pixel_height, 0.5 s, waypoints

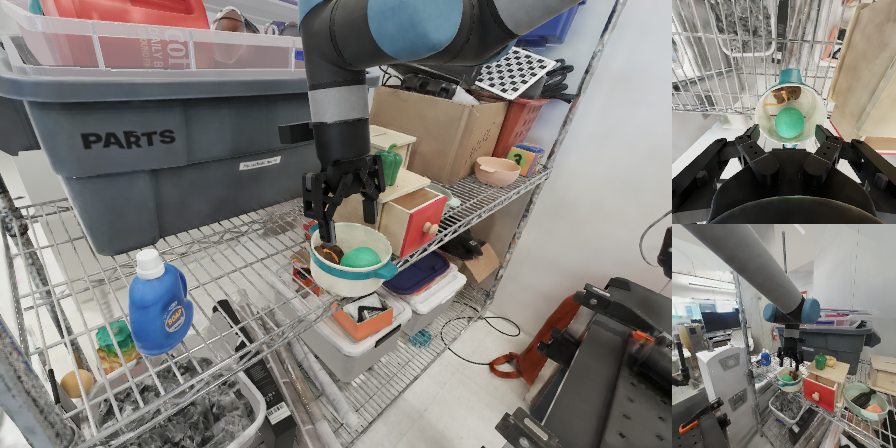R 45 254 413, 19 96 -18, 69 0 72, 85. Camera 345, 5 51 86, 100 -9 0

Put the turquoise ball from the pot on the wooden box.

R355237078499499501478
